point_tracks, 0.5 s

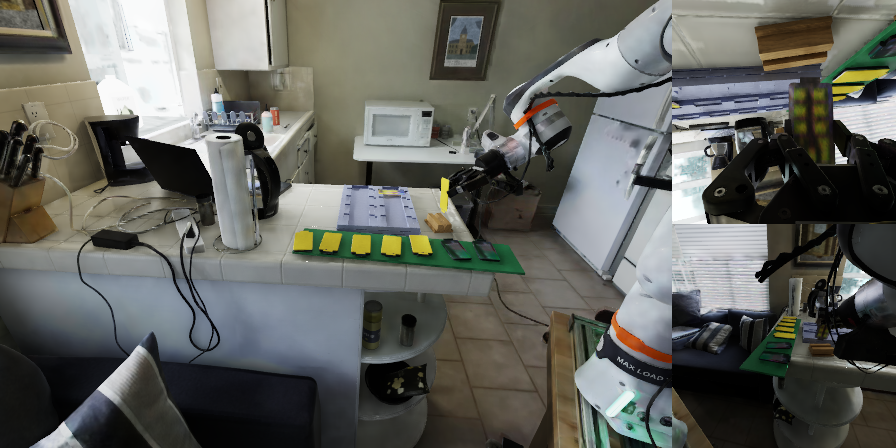R 320 -94 953, -85 53 7, 10 30 -95, 48. Camera 460, 1 -89 -45
0: (484.0, 168.7, 0.944)
1: (442.4, 188.8, 0.985)
2: (452.4, 193.7, 0.921)

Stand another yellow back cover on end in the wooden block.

0: (481.9, 172.0, 0.959)
1: (443.4, 192.1, 0.978)
2: (447.5, 194.3, 0.952)
